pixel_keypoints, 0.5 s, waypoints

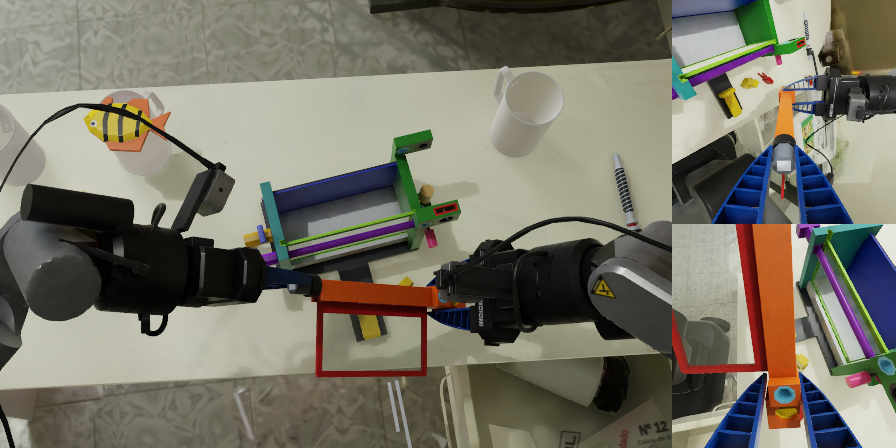R 130 96 1025, -64 16 75, 2 -97 23, 31. L -46 67 907, 80 12 59, 60 -17 -78, 21. Camera 1125, 0 -28 -96

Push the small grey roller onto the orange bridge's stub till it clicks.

R676599499601631501601595497 L366576501477584490445593510
